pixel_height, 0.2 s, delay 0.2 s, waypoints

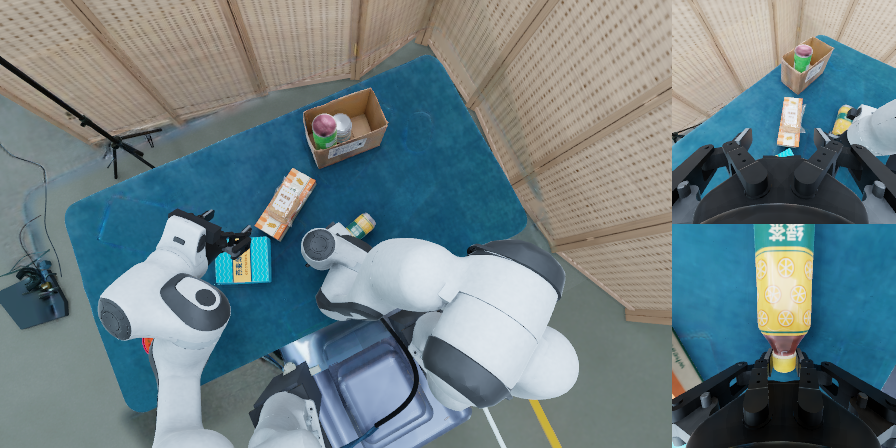R -33 1065 100, 0 100 0, 66 0 -75, 29. L -236 772 155, 25 77 59, 92 0 -39, 85. Camera 1101, 0 98 19, 100 0 0

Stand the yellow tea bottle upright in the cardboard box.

R325256081499500500471 L230222329499500501501
